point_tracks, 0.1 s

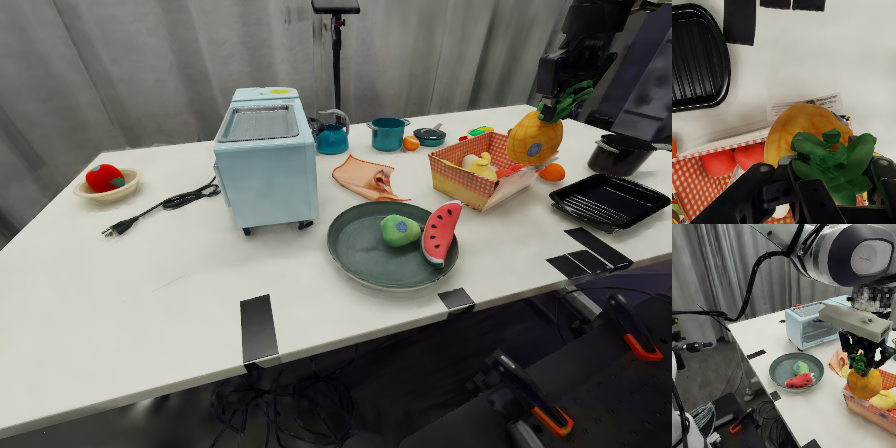R 383 -193 475, 3 80 60, -94 22 -25, 34. Camera 387, -3 -79 -62
0: (592.1, 28.4, 0.404)
1: (566.7, 111.3, 0.482)
2: (543.7, 114.9, 0.469)

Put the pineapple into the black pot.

0: (604.0, 26.2, 0.429)
1: (572.6, 106.8, 0.501)
2: (565.2, 108.0, 0.495)
